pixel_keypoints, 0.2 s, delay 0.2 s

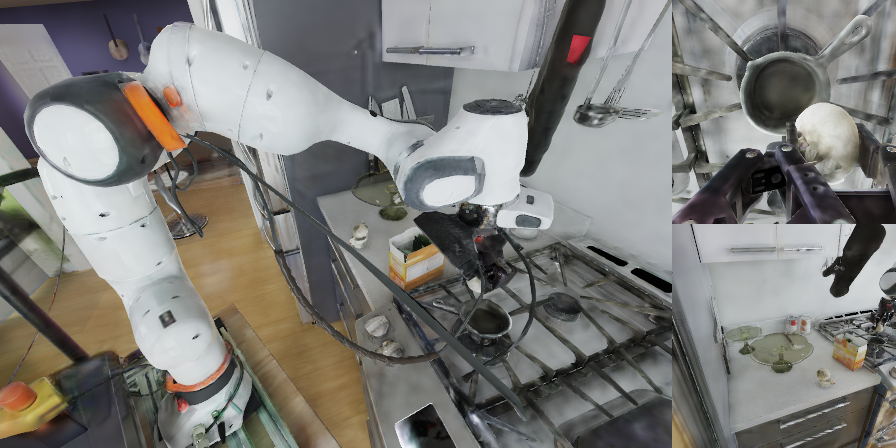R 292 113 552, 26 77 58, -24 -53 81, 41. Camera 589, -10 -82 -56

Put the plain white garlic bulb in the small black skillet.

R653560517656625545648613485
